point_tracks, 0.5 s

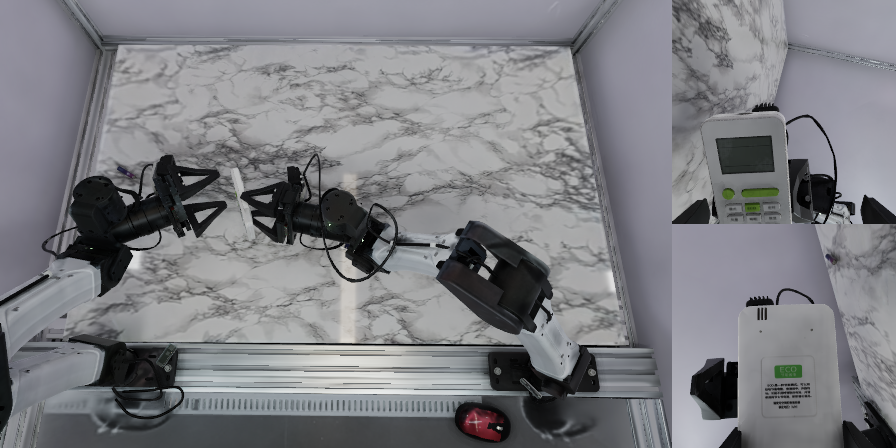R -156 -32 776, -97 -21 10, -4 58 81, 55. L -214 -57 759, 87 -37 32, 7 -54 -84, 85. Camera 863, 0 -30 -95
0: (313.9, 220.2, 0.764)
1: (247.4, 193.3, 0.746)
2: (252.4, 218.5, 0.806)
10: (147.4, 216.6, 0.721)
11: (210.5, 172.8, 0.715)
12: (220.1, 208.6, 0.803)

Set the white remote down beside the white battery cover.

0: (340.3, 228.4, 0.726)
1: (269.2, 215.3, 0.733)
2: (283.9, 222.9, 0.793)
10: (106.5, 220.3, 0.718)
11: (169.3, 180.0, 0.783)
12: (167.5, 218.1, 0.831)
